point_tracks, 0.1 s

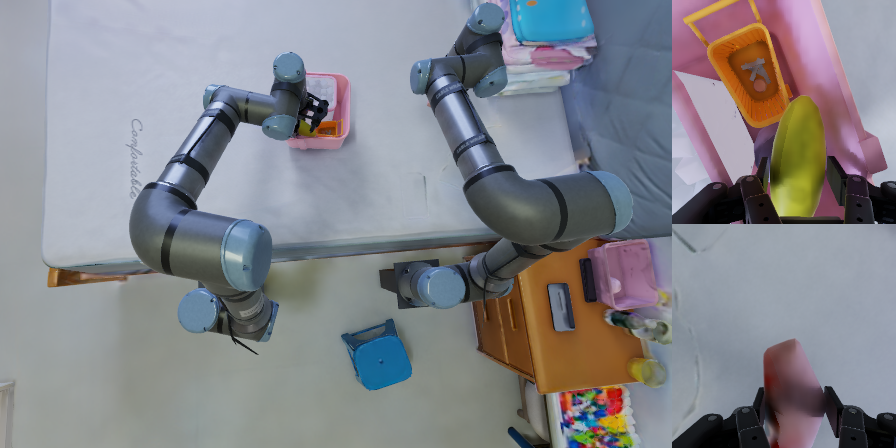R 336 -431 1015, -5 14 99, -74 -67 6, 54. L -124 -328 1032, -4 14 99, -40 91 -14, 54. Camera 1091, 4 -14 -99
0: (452.8, 70.9, 0.896)
1: (445.9, 101.0, 1.012)
2: (429.0, 86.6, 1.017)
10: (296.1, 108.2, 0.913)
11: (294.6, 136.0, 1.027)
12: (303.8, 117.0, 1.037)

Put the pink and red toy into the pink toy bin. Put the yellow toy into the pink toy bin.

0: (452.8, 70.9, 0.896)
1: (441.3, 97.1, 1.014)
2: (433.6, 90.5, 1.016)
10: (294.4, 103.0, 0.883)
11: (292.8, 132.8, 0.996)
12: (302.8, 112.1, 1.008)
